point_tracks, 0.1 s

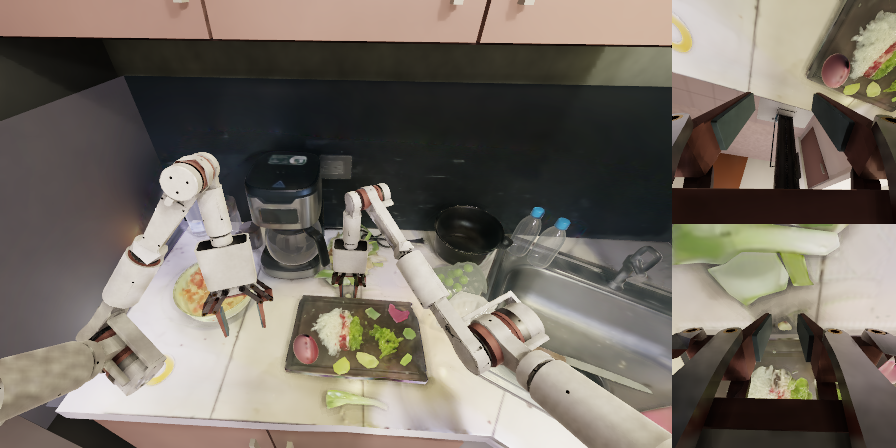R 35 196 822, 0 77 64, 100 6 -6, 29. L -179 202 568, 7 90 42, 96 -17 21, 63. Base. Camera 843, 0 -77 -64
0: (349.7, 264.1, 0.745)
1: (339.6, 292.1, 0.823)
2: (356.9, 293.3, 0.820)
10: (231.6, 276.0, 0.517)
11: (266.5, 321.4, 0.576)
12: (223.3, 331.8, 0.559)
base: (0.000, 0.000, 0.000)

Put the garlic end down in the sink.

0: (349.9, 264.2, 0.745)
1: (340.7, 292.1, 0.823)
2: (356.2, 293.2, 0.820)
10: (231.5, 276.0, 0.517)
11: (266.6, 321.3, 0.576)
12: (222.9, 331.9, 0.559)
